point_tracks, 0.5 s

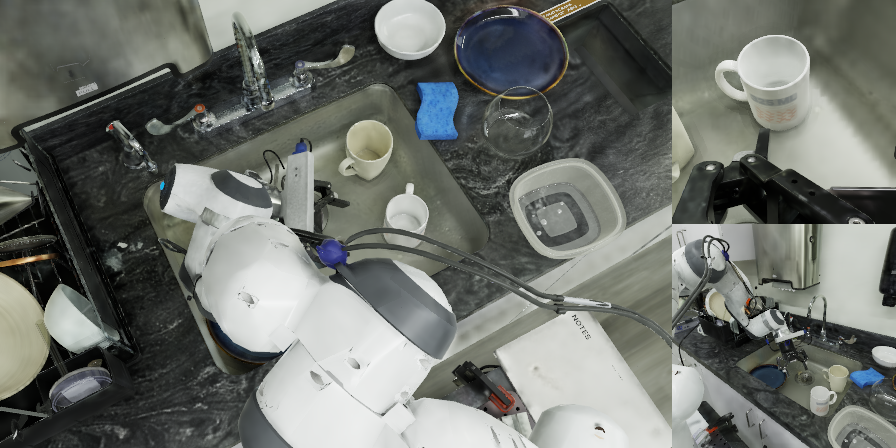R 20 11 1094, 78 19 60, -1 96 -29, 88. Camera 999, 0 -38 -92
0: (292.2, 217.0, 1.022)
1: (347.1, 201.6, 1.110)
2: (347.0, 259.2, 1.078)

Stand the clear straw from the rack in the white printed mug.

0: (248.1, 213.5, 0.867)
1: (297.8, 226.1, 0.978)
2: (267.9, 277.5, 0.949)
